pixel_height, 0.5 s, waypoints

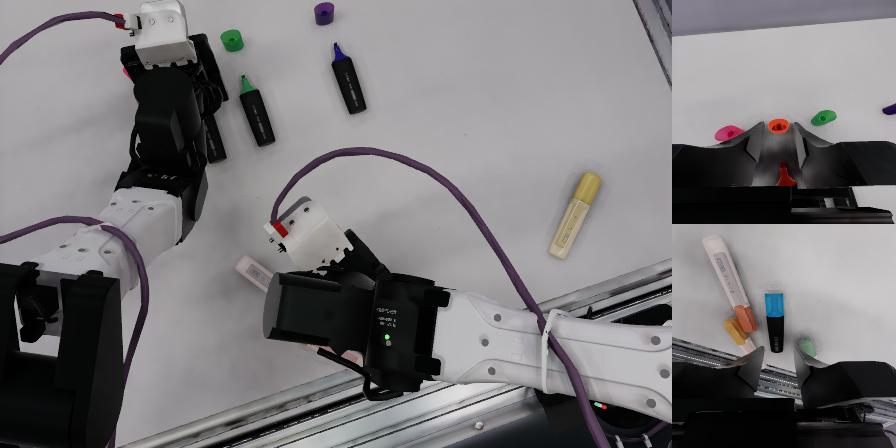R 19 688 1, -23 94 25, 75 1 66, 50. L -198 715 319, -15 36 92, 98 -3 17, 49. Camera 734, 0 99 14, 100 0 0

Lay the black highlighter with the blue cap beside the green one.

R345302014500499500499 L175045064499500500501
